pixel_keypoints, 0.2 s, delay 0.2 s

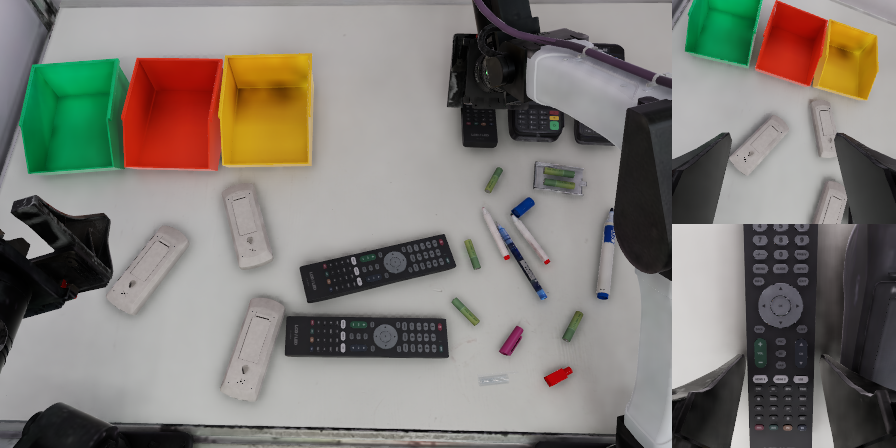R 223 -195 830, 7 -22 97, 100 4 -6, 61. L -271 11 514, -8 -71 70, 95 -27 -17, 86. Camera 703, -4 -42 -91

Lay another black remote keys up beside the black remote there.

R672284417625278426679281427 L211688521347577525256532534
